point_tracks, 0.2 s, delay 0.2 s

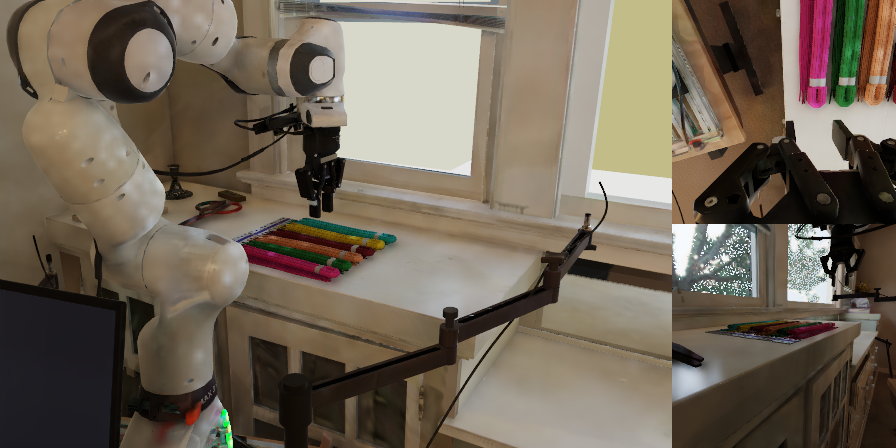R -28 -29 1230, -1 95 32, 53 -26 81, 40. Camera 513, 1 -95 -32
0: (321.3, 147.2, 1.192)
1: (312.6, 212.9, 1.206)
2: (329.7, 205.2, 1.254)

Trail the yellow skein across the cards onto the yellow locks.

0: (322.2, 146.2, 1.193)
1: (313.4, 211.9, 1.207)
2: (330.8, 204.0, 1.256)
